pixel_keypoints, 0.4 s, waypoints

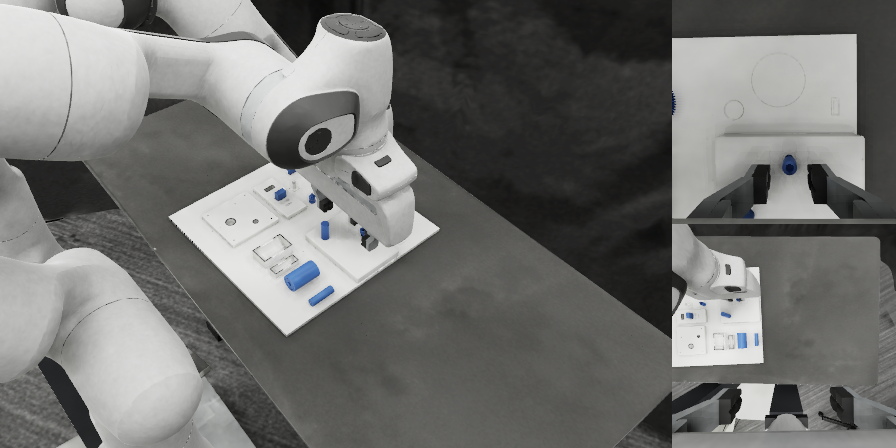R 15 -4 870, -1 70 71, 64 55 -54, 78. L 50 2 1235, 0 71 71, 66 53 -53, 30. Camera 922, 0 -71 -71

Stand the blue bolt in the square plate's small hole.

L528440511536522509516499512
